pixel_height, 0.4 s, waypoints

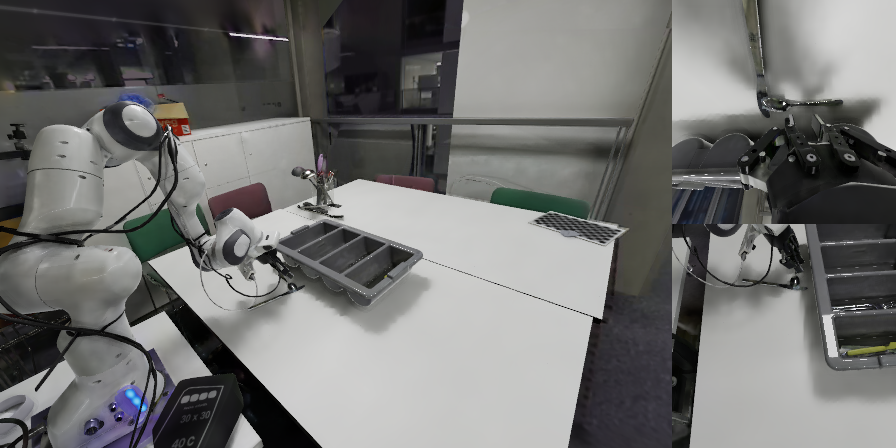R -226 614 901, 42 87 27, -57 1 82, 35. Camera 650, -3 42 91, 100 7 0

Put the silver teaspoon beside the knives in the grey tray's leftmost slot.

R290274029501499499501
